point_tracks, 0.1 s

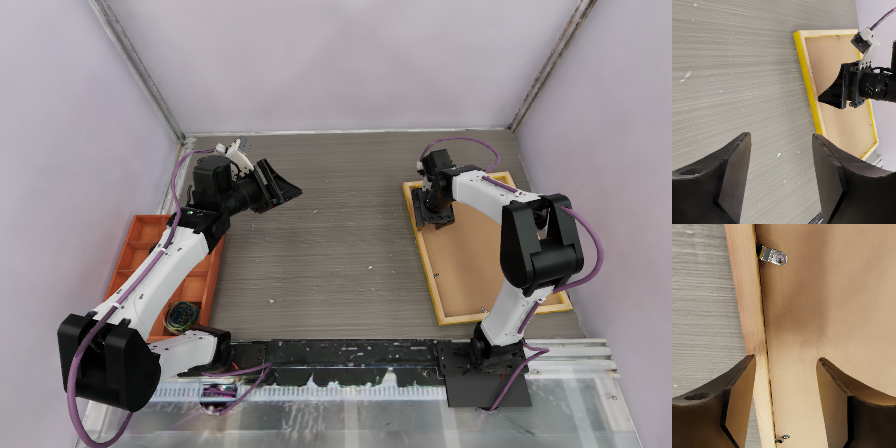R 257 3 933, 0 24 97, 99 -10 2, 46. L -108 -73 770, 60 -40 69, 67 -22 -71, 48. Camera 859, -2 -50 -87
0: (441.0, 213.2, 0.817)
1: (416.4, 226.1, 0.933)
2: (439.8, 223.7, 0.934)
10: (248.5, 212.1, 0.687)
11: (297.8, 188.3, 0.746)
12: (280.9, 196.6, 0.794)

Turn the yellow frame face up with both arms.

0: (437.7, 213.8, 0.815)
1: (413.0, 224.2, 0.932)
2: (436.4, 222.0, 0.933)
10: (248.5, 212.1, 0.687)
11: (297.9, 188.3, 0.746)
12: (281.0, 196.6, 0.794)
